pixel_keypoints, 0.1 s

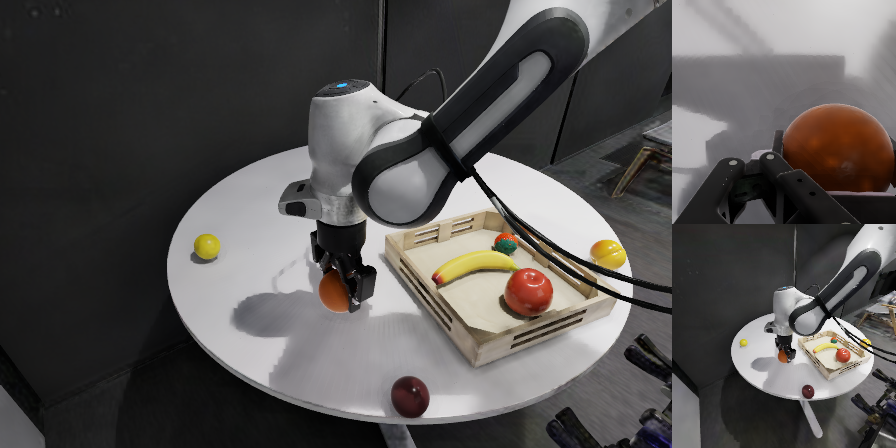R 10 120 677, 1 83 56, 58 45 -68, 68. Camera 531, -3 -83 -56

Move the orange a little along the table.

R493528497489602477505627516
